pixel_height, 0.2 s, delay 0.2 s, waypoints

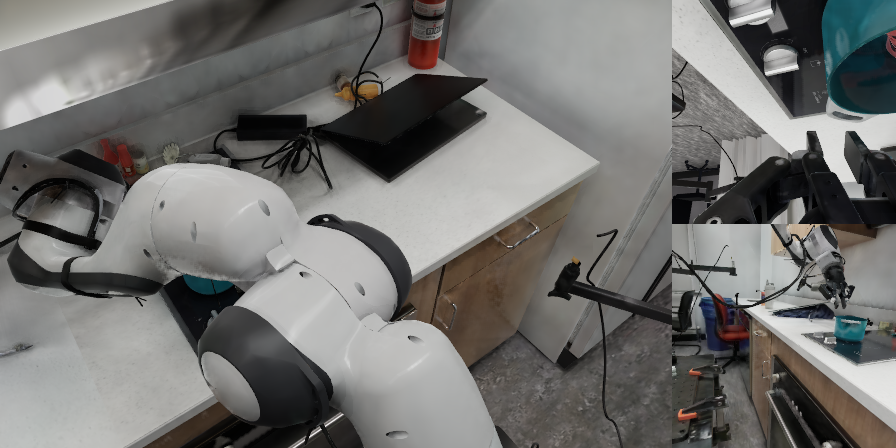R -207 751 619, 67 72 20, -27 -2 96, 24. Camera 1077, 0 74 67, 100 0 0

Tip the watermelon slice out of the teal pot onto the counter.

R209252327499499498499
